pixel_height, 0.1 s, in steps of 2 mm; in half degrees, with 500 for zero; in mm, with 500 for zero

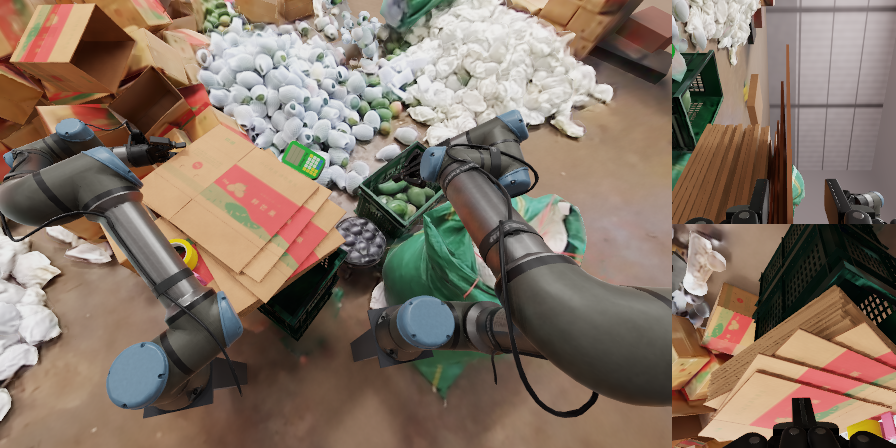R 238 637 507, -64 76 4, -7 0 -100, 0. L -478 815 727, 96 0 28, 0 -100 0, 40. Camera 1569, 8 87 48, 100 -9 0

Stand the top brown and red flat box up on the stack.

R397179466500500500501 L186149377500500500499
